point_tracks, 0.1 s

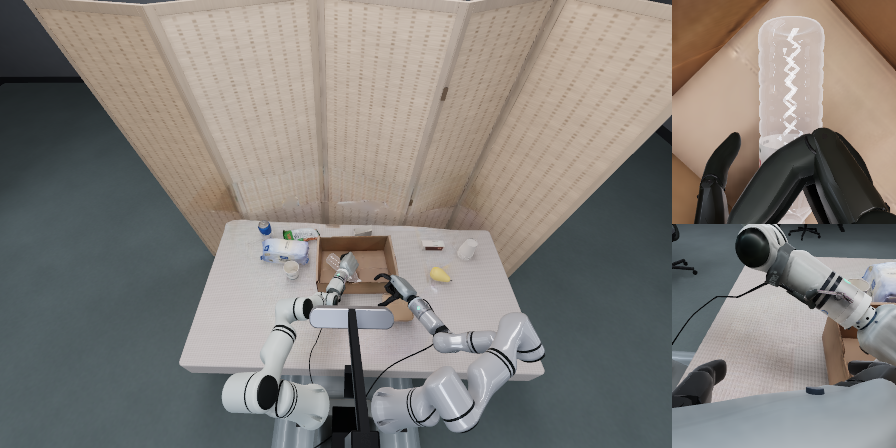R 167 268 1082, -89 32 32, -6 -78 62, 96, tips -4 80 138, -10 161 141, -18 80 87, -32 84 75, -49 86 65. L 34 213 1331, -17 48 86, 70 -56 44, 75, tips 23 81 133, 41 144 145, 31 82 79, 47 86 69, 60 82 57. Camera 1229, -1 -62 -78
0: (408.5, 284.8, 1.043)
1: (381.0, 306.8, 1.046)
2: (376.4, 279.0, 1.118)
3: (-0.004, 0.080, 0.138)
4: (-0.010, 0.161, 0.141)
5: (-0.018, 0.080, 0.087)
6: (-0.032, 0.084, 0.075)
7: (-0.049, 0.086, 0.065)
10: (348.3, 259.1, 1.227)
11: (349.9, 262.1, 1.352)
12: (336.2, 274.6, 1.310)
13: (0.023, 0.081, 0.133)
14: (0.041, 0.144, 0.145)
15: (0.031, 0.082, 0.079)
16: (0.047, 0.086, 0.069)
17: (0.060, 0.082, 0.057)

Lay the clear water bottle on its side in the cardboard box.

0: (408.6, 284.8, 1.043)
1: (381.1, 307.4, 1.045)
2: (376.4, 278.4, 1.120)
3: (-0.004, 0.080, 0.137)
4: (-0.010, 0.160, 0.141)
10: (347.4, 254.1, 1.187)
11: (349.8, 257.0, 1.313)
12: (334.7, 270.8, 1.268)
